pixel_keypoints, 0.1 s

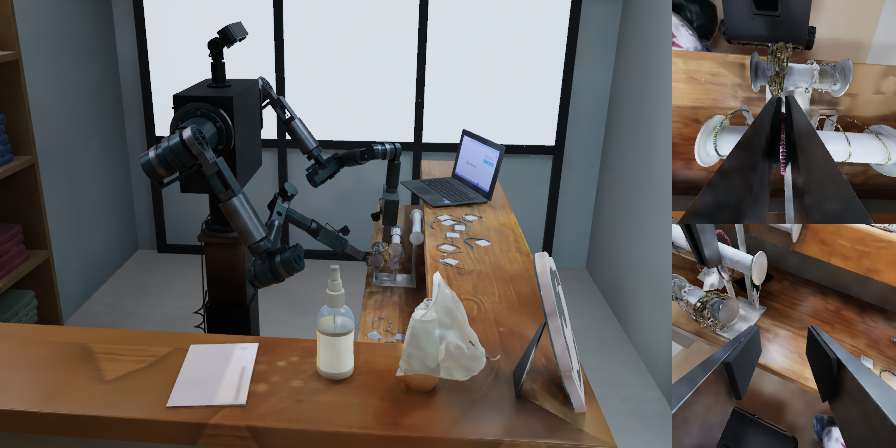R 63 87 1977, 83 47 30, 25 16 -95, 36. L 158 44 2097, -7 93 36, 4 -36 93, 2. Camera 712, 0 -94 -34

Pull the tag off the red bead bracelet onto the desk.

R489504525520527526524536523 L560465502551517499551519503
